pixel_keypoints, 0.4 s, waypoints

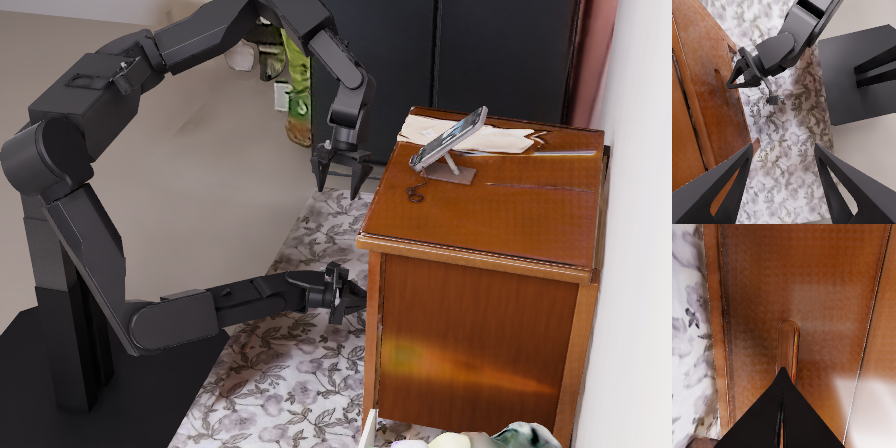R 80 157 2189, 99 13 6, 14 -83 -54, 0. L 2 -69 2233, -16 96 24, -89 -25 38, 71. Base. Camera 1509, 0 -84 -55

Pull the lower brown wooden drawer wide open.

R484604499541620499543609499 L511367500483444500520458501 B500500500
